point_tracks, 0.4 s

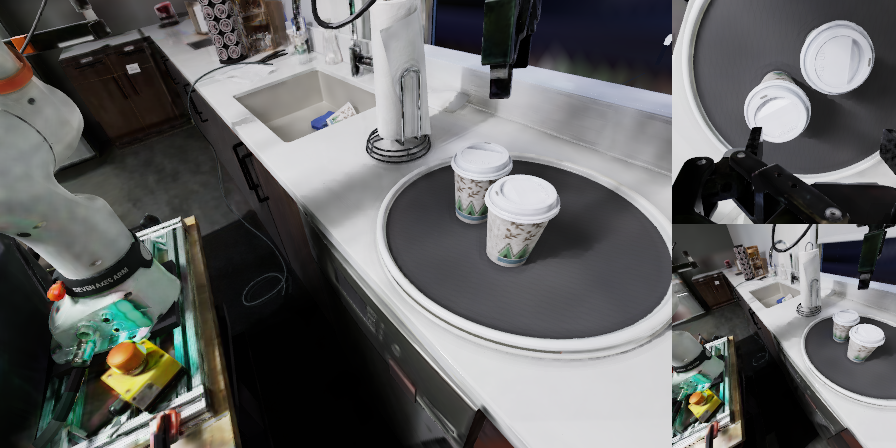R 211 -171 399, 25 75 62, 54 -64 55, 88. Camera 447, -15 -73 -67
0: (519.2, -39.6, 0.325)
1: (498.0, 102.2, 0.369)
2: (520.0, 66.6, 0.428)

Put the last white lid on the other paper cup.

0: (500.2, -50.0, 0.310)
1: (487.4, 98.5, 0.348)
2: (511.1, 63.1, 0.410)
